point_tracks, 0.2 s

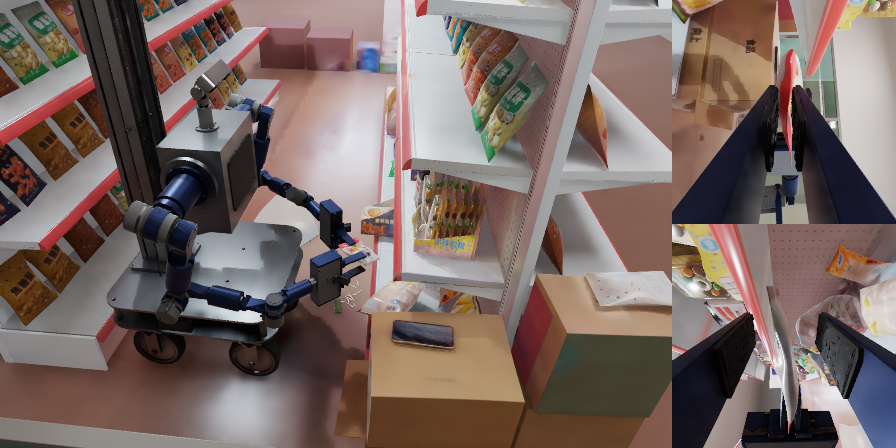R 75 119 1543, 81 -32 50, -2 83 56, 46. L 48 66 1634, 50 49 -71, 1 -83 -56, 9. Head 0 48. Camera 1288, 0 -83 -56
0: (328.5, 276.9, 1.484)
1: (360.8, 254.0, 1.525)
2: (359.8, 270.8, 1.562)
10: (332.3, 226.2, 1.719)
11: (350.7, 240.7, 1.625)
12: (350.5, 247.9, 1.642)
head: (0.000, 0.839)

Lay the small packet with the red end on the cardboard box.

0: (334.2, 274.0, 1.494)
1: (366.1, 252.1, 1.536)
2: (365.1, 267.2, 1.570)
10: (332.6, 225.9, 1.721)
11: (351.1, 241.1, 1.629)
12: (350.9, 246.9, 1.642)
head: (0.000, 0.840)
